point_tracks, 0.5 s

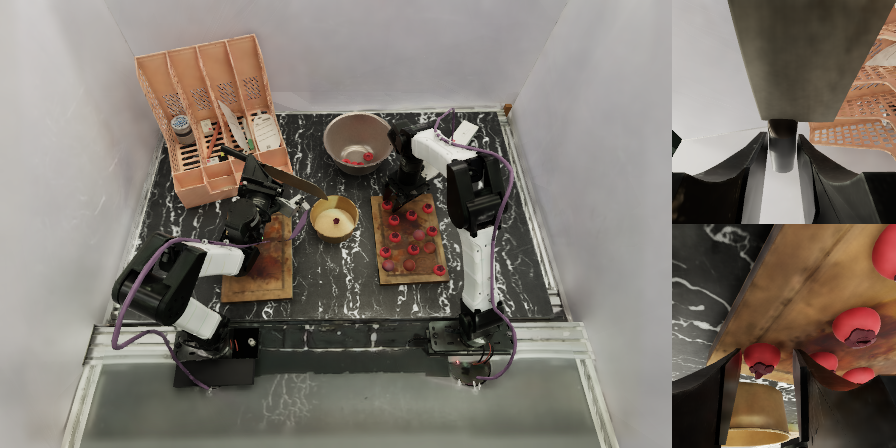R 163 -63 1102, 1 51 86, 54 72 -43, 41. L -202 -146 935, 13 -89 44, -30 39 87, 22. Camera 971, -1 -48 -88
0: (398.6, 176.1, 0.999)
1: (386.9, 194.6, 1.116)
2: (399.8, 209.6, 1.089)
10: (240.8, 207.0, 0.882)
11: (251.5, 168.3, 0.953)
12: (253.5, 159.3, 0.917)

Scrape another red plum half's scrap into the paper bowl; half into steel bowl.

0: (397.3, 176.5, 1.004)
1: (386.0, 194.9, 1.120)
2: (397.4, 208.6, 1.097)
10: (240.8, 207.1, 0.882)
11: (252.0, 166.0, 0.943)
12: (252.9, 161.7, 0.926)
